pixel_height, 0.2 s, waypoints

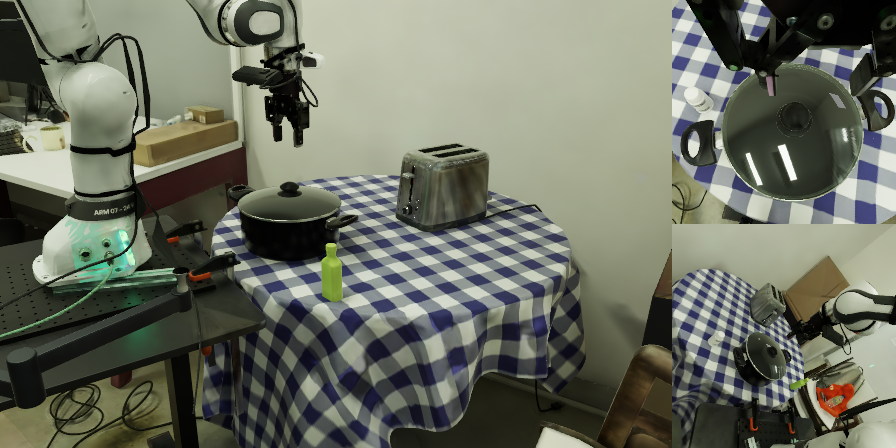R -110 350 1358, 1 100 -2, 66 -2 -75, 72. Camera 609, 0 38 93, 100 0 0

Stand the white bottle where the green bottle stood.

R285143257501499501499
